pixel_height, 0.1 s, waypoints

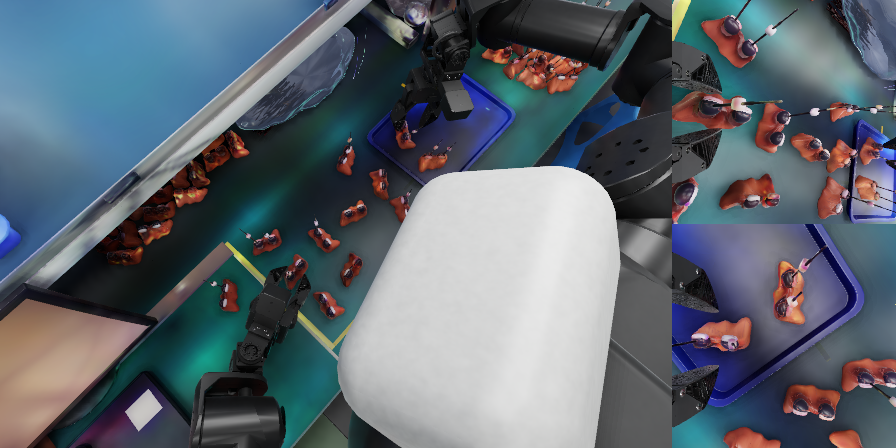R 180 797 466, -11 98 -14, -97 -14 -22, 54. L -93 809 106, 23 66 71, 92 9 -39, 35. Camera 860, 0 96 26, 100 0 0

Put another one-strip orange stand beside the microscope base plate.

R398128073495515500501 L278286081501483500487
